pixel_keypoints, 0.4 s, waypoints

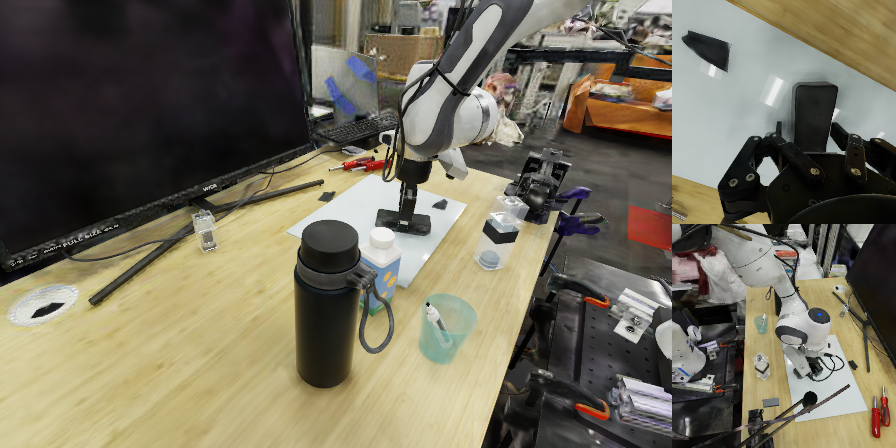R 158 -8 800, -5 83 55, -18 54 -82, 72. Camera 448, 5 -83 -55

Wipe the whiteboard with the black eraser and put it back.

R576425498568486478567503518
